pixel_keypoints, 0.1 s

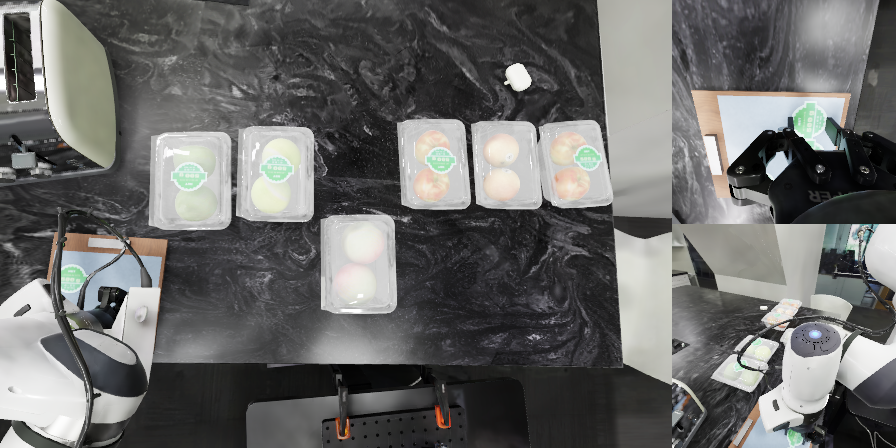R -363 177 632, -10 13 99, -6 99 -14, 48. Camera 700, 11 -13 -99

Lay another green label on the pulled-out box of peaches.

R257670503298640498296665507
